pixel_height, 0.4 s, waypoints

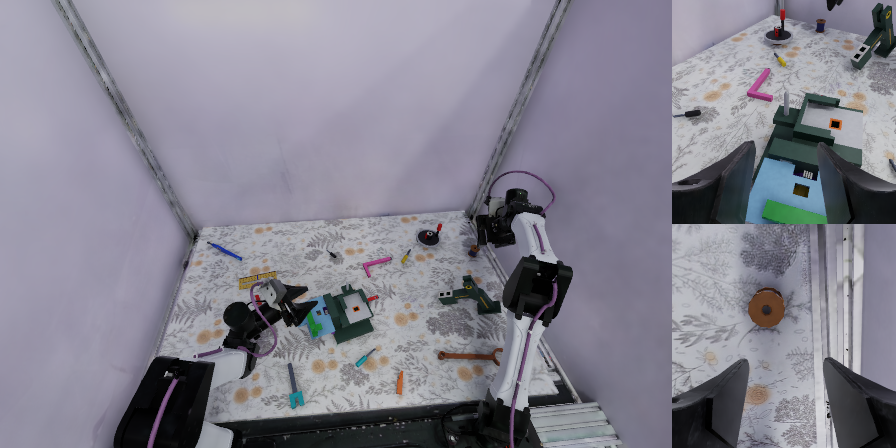R 511 785 657, 2 87 50, 100 -2 -1, 57. L -88 707 415, 81 -7 58, 58 -1 -81, 47. Camera 879, -1 72 70, 100 2 0

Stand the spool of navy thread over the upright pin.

R483243088501495503501 L308296172499500501501
